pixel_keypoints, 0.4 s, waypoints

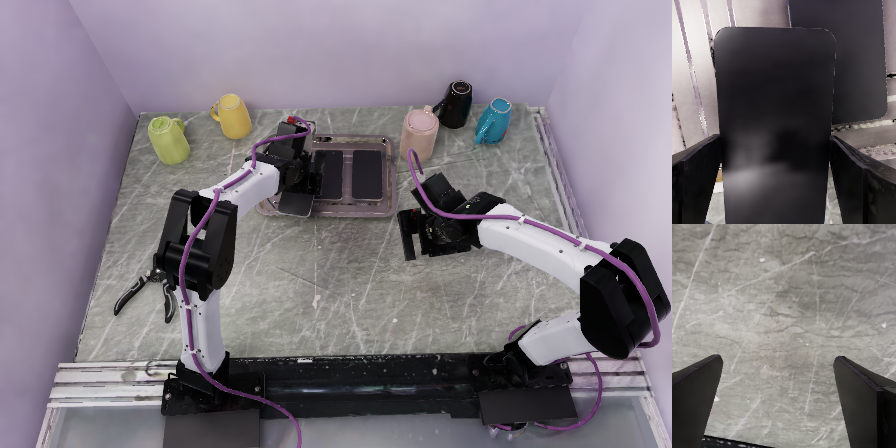R 195 57 984, -12 12 99, 98 -15 14, 84. L -88 -96 1099, 13 -14 98, 98 14 -11, 78. Camera 965, -2 -51 -86

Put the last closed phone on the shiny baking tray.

R610534500566545500614534501 L444412530465408530442408523
